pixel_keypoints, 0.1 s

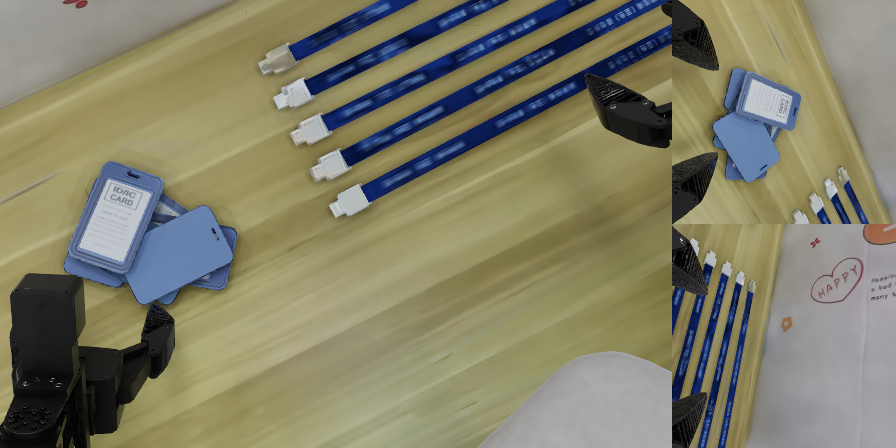R 241 -158 831, -57 -45 68, 73 -65 18, 92. L -217 77 929, 0 -43 90, 100 6 2, 82. Camera 1020, 0 -21 -98

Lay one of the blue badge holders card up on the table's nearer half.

L232646506324571508216547509
